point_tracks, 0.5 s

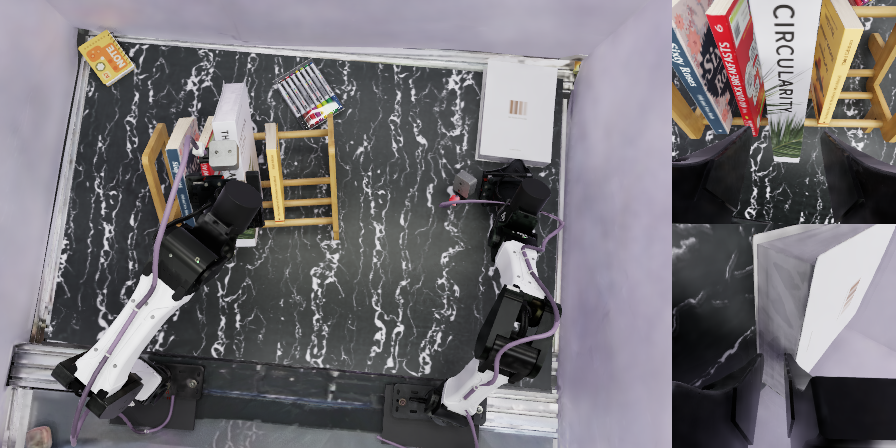R 394 -127 1224, 0 -72 69, 0 -69 -72, 17. L -181 -46 973, -4 -58 82, 100 -4 1, 61. Camera 1231, 0 -13 -99
0: (527.1, 204.1, 1.140)
1: (512.4, 172.8, 1.237)
2: (516.2, 159.9, 1.210)
10: (224.5, 238.8, 0.875)
11: (256.3, 197.0, 0.974)
12: (210.3, 199.1, 0.973)

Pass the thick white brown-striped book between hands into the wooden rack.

0: (527.1, 191.6, 1.147)
1: (511.7, 162.5, 1.245)
2: (515.3, 149.5, 1.220)
10: (224.5, 238.7, 0.875)
11: (256.4, 196.9, 0.973)
12: (210.1, 198.9, 0.973)
